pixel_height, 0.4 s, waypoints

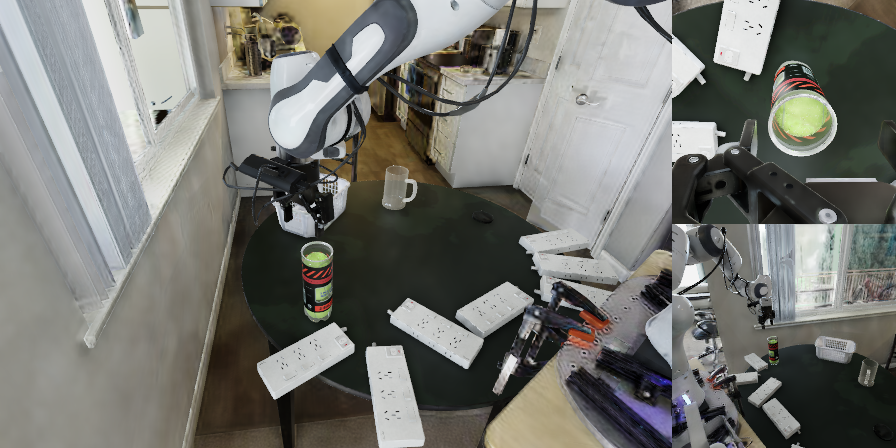R -65 441 645, 1 100 -1, -77 1 63, 87. Camera 738, 1 55 83, 100 -1 0

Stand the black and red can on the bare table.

R304227299501500501501
